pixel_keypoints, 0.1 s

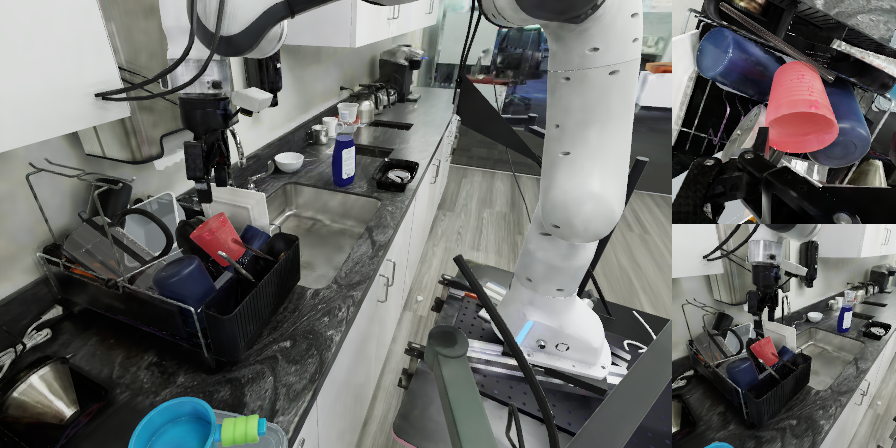R -216 -52 637, -2 92 39, 0 39 -92, 88. Camera 741, 0 -85 -53

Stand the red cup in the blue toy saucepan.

R367368531383451533366484532
